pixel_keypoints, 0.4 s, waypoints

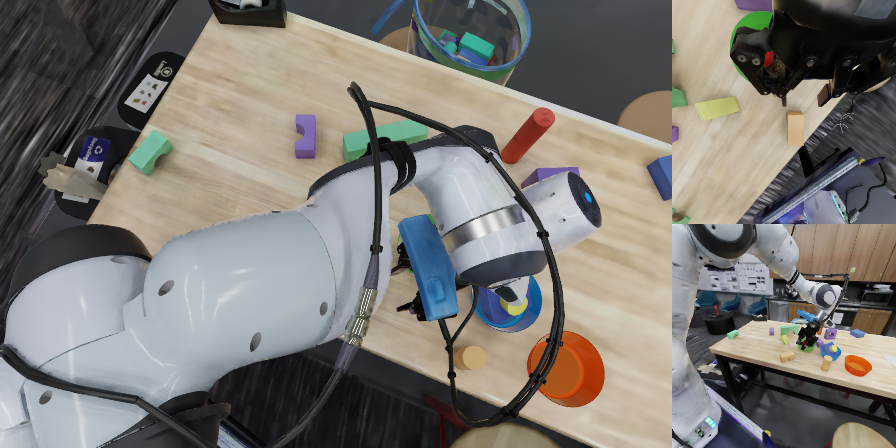R 102 108 798, -51 40 76, 23 92 -32, 58. Camera 876, 0 -30 -95

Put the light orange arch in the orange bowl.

R605564492549563494564637494
